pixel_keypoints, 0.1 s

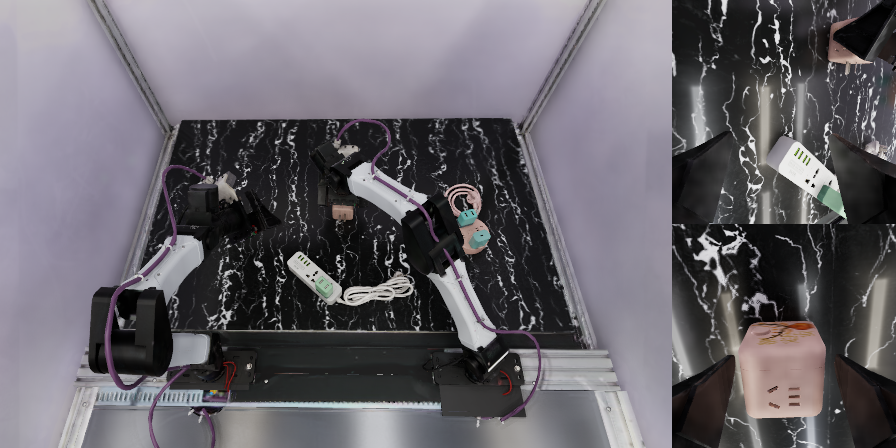R 22 -62 1088, 6 2 100, 100 4 -6, 82. L -181 3 983, 49 -23 84, 78 -33 -54, 82. Camera 955, -2 -50 -87

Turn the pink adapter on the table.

R506461500489466500528468500 L395521500444491498414512502
